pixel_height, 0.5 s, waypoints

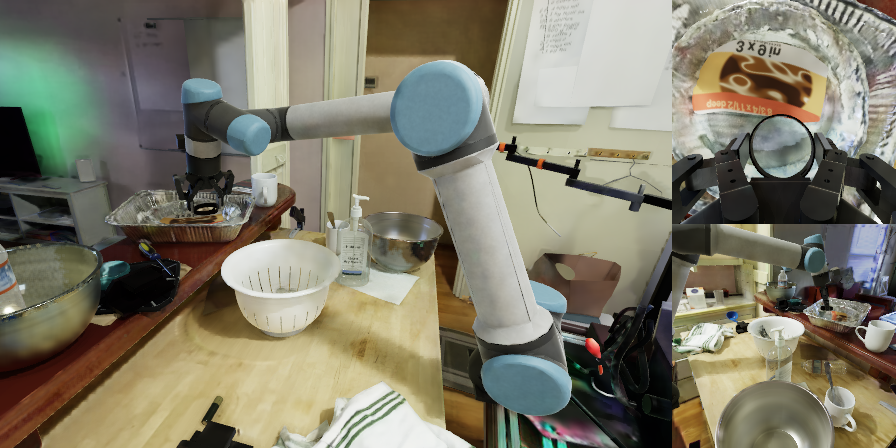R -320 284 805, -18 94 29, 85 0 53, 56. Camera 529, 1 37 93, 100 -4 0

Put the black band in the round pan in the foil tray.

R205215216500500500460
